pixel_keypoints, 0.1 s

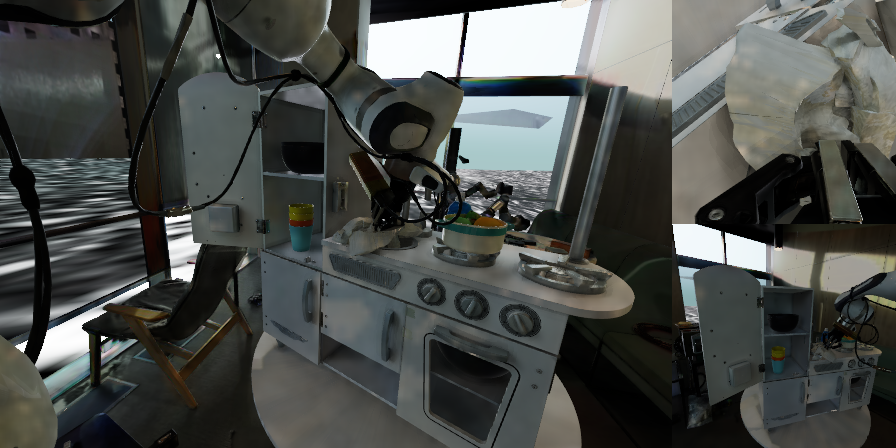R 98 15 665, -23 73 64, -25 -68 69, 11. Camera 660, 3 -97 -24

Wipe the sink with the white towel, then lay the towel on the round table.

R563434468547501482544492471
